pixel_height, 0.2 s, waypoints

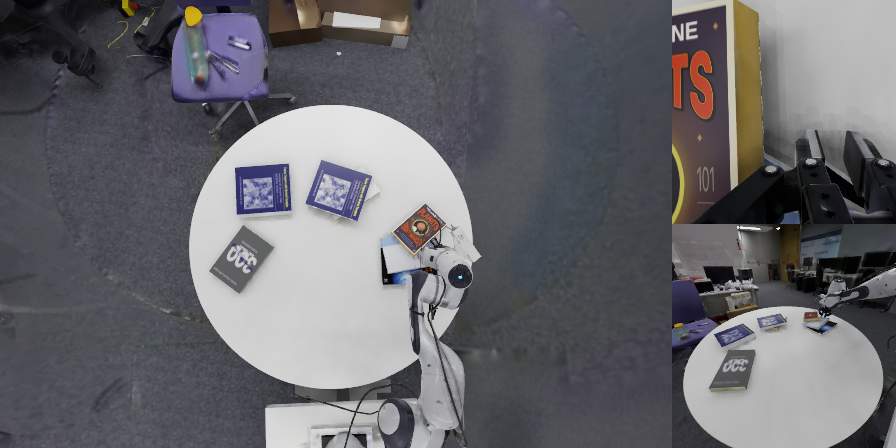R 424 1149 25, 16 94 29, 59 14 -80, 20. Camera 1168, 0 99 10, 100 0 0

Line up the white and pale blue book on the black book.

R433252020491503508499
